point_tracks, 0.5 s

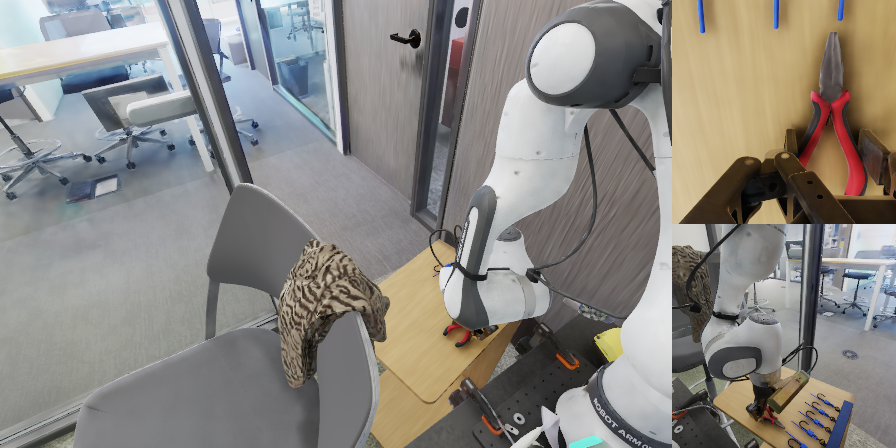R 331 274 847, 5 75 66, 54 54 -65, 49. Camera 840, -9 -74 -67
0: (474.3, 302.1, 0.768)
1: (453.2, 320.0, 0.870)
2: (474.3, 339.8, 0.825)

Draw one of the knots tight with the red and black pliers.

0: (476.9, 298.3, 0.755)
1: (450.7, 314.0, 0.864)
2: (482.3, 340.4, 0.804)
